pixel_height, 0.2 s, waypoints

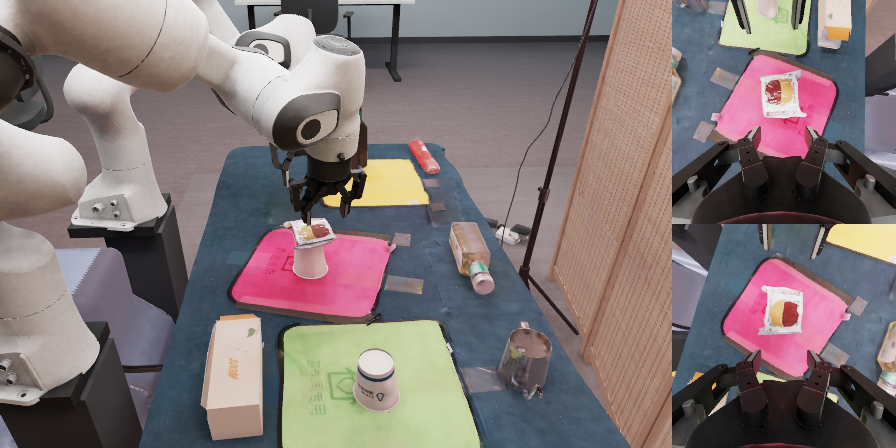R -19 469 800, -6 97 24, 94 -3 35, 62. L -67 482 960, 5 92 -38, -98 -3 -19, 61. Camera 659, 0 52 85, 100 0 0

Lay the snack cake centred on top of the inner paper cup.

R320201230496499502523 L295152231504500498524
